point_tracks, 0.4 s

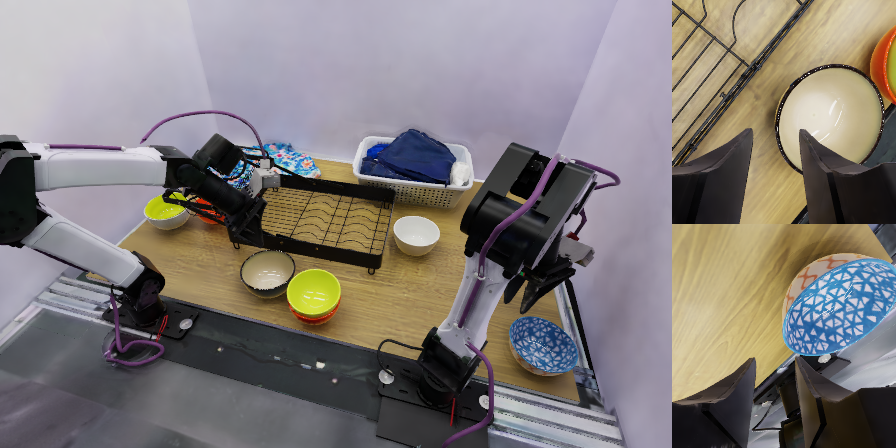R 360 152 688, 9 90 43, 41 36 -84, 33. L -180 30 814, 65 49 58, 43 39 -81, 39. Camera 652, 0 -76 -65
0: (527.8, 248.7, 0.636)
1: (507.9, 294.3, 0.711)
2: (530.7, 309.1, 0.666)
10: (215.1, 210.2, 0.745)
11: (262.1, 242.3, 0.790)
12: (255.8, 231.6, 0.838)

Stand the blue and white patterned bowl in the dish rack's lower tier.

0: (530.1, 252.2, 0.633)
1: (510.2, 298.1, 0.706)
2: (534.3, 313.3, 0.660)
10: (215.1, 210.2, 0.745)
11: (262.1, 242.3, 0.791)
12: (255.9, 231.6, 0.838)
